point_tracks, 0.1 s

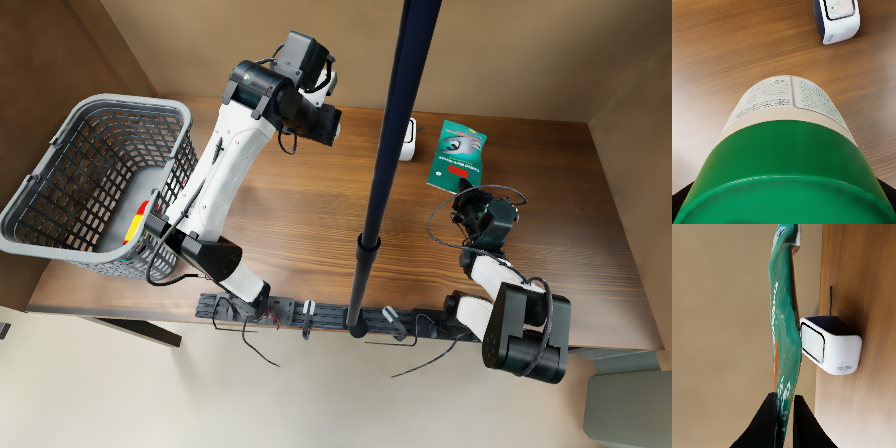R 329 -102 861, -3 -79 62, -8 62 78, 10. L -37 -197 687, 24 -8 97, 93 31 -20, 66. Camera 881, 2 -47 -88
0: (476.0, 220.7, 0.787)
1: (464.8, 180.4, 0.850)
2: (460.4, 188.6, 0.873)
10: (298.0, 115.1, 0.570)
11: (337.5, 133.9, 0.678)
12: (299.3, 123.5, 0.695)

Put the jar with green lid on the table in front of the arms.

0: (476.0, 220.6, 0.787)
1: (464.1, 181.8, 0.853)
2: (461.1, 187.2, 0.869)
10: (310.2, 127.4, 0.585)
11: (338.0, 145.9, 0.696)
12: (318.9, 139.1, 0.706)
